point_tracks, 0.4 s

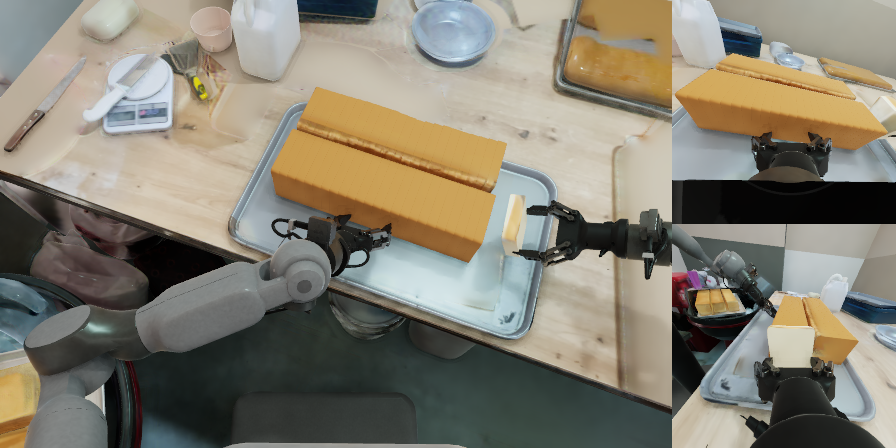R 353 14 942, -81 -6 59, 28 -91 30, 83. L 69 -6 983, 43 -31 85, 90 21 -38, 89. Camera 935, 0 -43 -90
0: (582.9, 235.6, 0.872)
1: (510.8, 255.4, 0.927)
2: (519.7, 207.7, 0.958)
10: (345.8, 241.0, 0.881)
11: (394.9, 226.7, 0.963)
12: (345.5, 215.4, 1.004)

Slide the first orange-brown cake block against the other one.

0: (581.6, 238.6, 0.877)
1: (509.0, 255.6, 0.926)
2: (519.0, 210.9, 0.963)
10: (346.1, 239.3, 0.883)
11: (395.0, 224.9, 0.964)
12: (345.6, 213.7, 1.005)
